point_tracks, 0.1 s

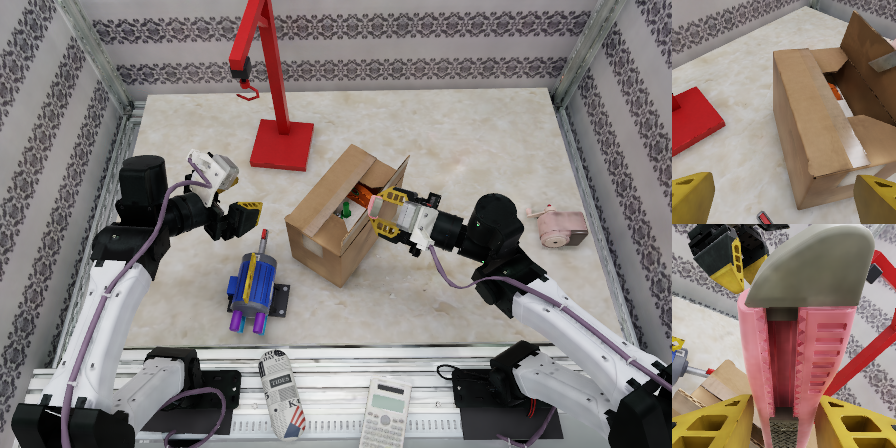R 70 -27 773, -91 -34 23, 31 -94 -14, 29. L -159 -51 822, 69 -30 65, 66 63 -41, 68. Camera 956, -2 -49 -87
0: (449.9, 232.4, 0.746)
1: (374.1, 221.5, 0.777)
2: (383.8, 193.0, 0.770)
10: (181.8, 214.2, 0.743)
11: (259.4, 210.1, 0.804)
12: (230.2, 179.6, 0.840)

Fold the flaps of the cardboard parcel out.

0: (449.6, 232.8, 0.748)
1: (376.8, 214.2, 0.778)
2: (380.7, 202.7, 0.775)
10: (196.6, 208.9, 0.758)
11: (274.2, 212.9, 0.802)
12: (255.2, 178.7, 0.839)
